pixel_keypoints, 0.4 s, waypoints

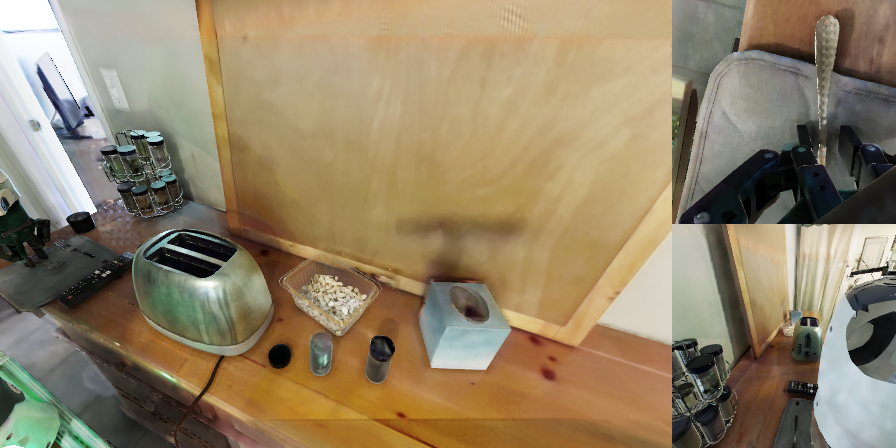R -764 92 724, -5 82 57, 16 -56 81, 27. Camera 546, 5 -82 -57

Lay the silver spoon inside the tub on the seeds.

R174496500199558515206550485
